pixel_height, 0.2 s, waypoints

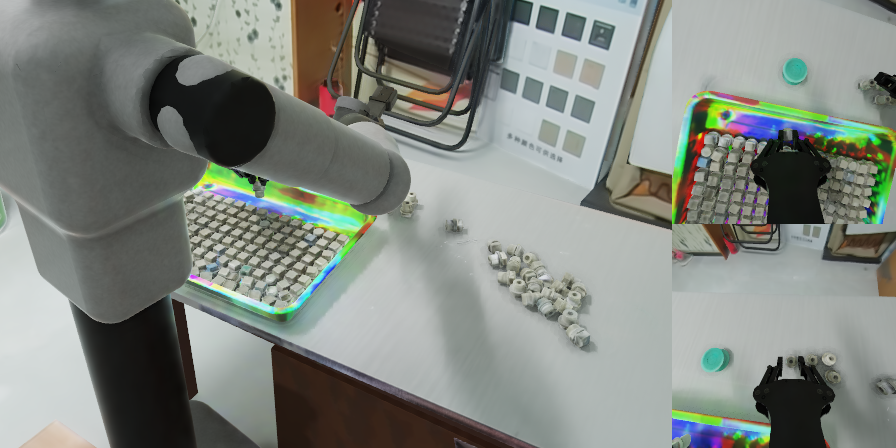R 76 712 1239, 22 73 64, 92 7 -40, 29. L -155 704 1198, 20 88 44, 95 -6 -31, 17. Camera 777, 0 56 83, 100 0 0

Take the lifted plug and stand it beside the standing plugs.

R374162092510503516505 L264165105493504484485
